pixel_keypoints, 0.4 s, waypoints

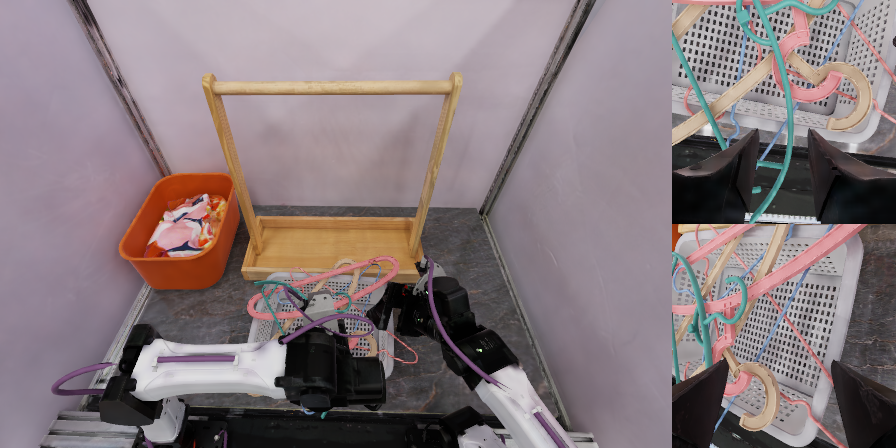R 117 203 707, -43 -13 89, 86 23 45, 85. L -14 262 631, 1 -5 100, 98 -19 -2, 39. Camera 849, -2 -68 -73

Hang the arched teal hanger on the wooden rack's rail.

L496748494508688496483695494
